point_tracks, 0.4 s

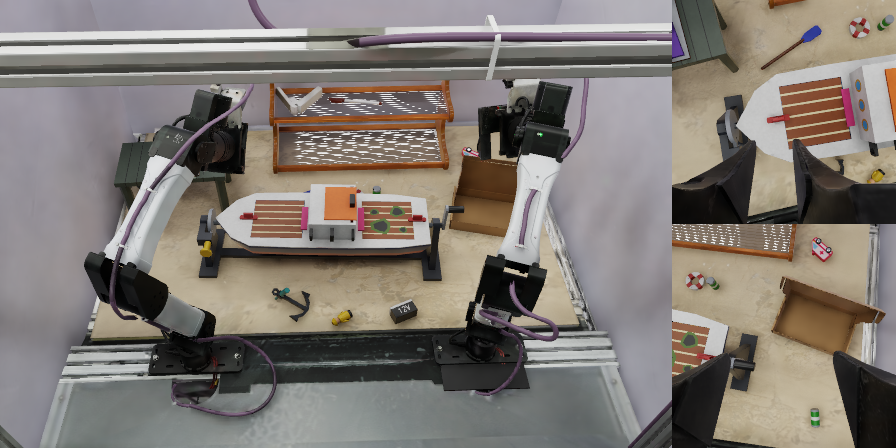R 338 -168 1220, -15 -30 94, 98 -14 12, 87. L -210 -125 1225, 14 -14 98, 99 11 -12, 30. Camera 1172, 0 -66 -75
0: (527.7, 152.7, 1.107)
1: (475.8, 145.2, 1.214)
2: (525.6, 138.8, 1.227)
10: (214.0, 165.7, 1.108)
11: (245.5, 164.4, 1.222)
12: (222.2, 162.0, 1.228)

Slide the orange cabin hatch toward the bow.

0: (527.6, 152.8, 1.107)
1: (475.8, 145.4, 1.214)
2: (525.6, 139.0, 1.227)
10: (248.6, 169.3, 1.132)
11: (271.9, 171.1, 1.250)
12: (248.4, 170.3, 1.252)
